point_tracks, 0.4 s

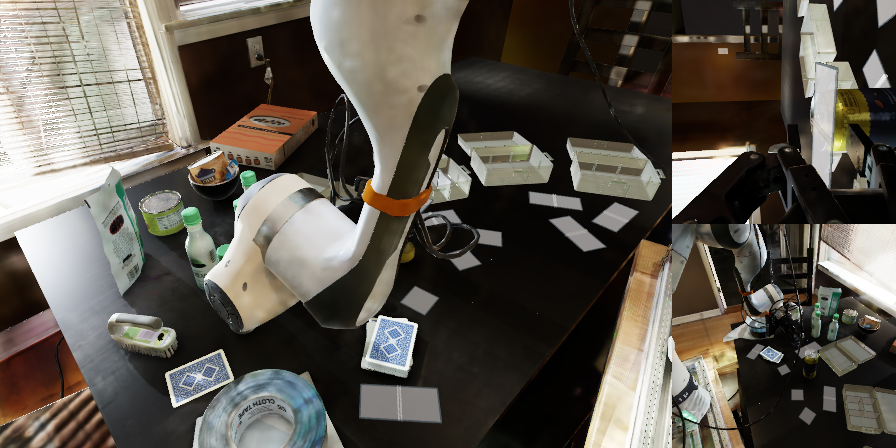R 90 -36 693, 62 -37 69, -5 86 50, 39. Camera 546, -3 -80 -60
0: (346.8, 229.6, 0.610)
1: (392.7, 185.9, 0.678)
2: (388.7, 217.9, 0.708)

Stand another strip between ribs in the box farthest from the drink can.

0: (351.0, 227.9, 0.615)
1: (392.3, 195.2, 0.696)
2: (390.8, 205.9, 0.706)
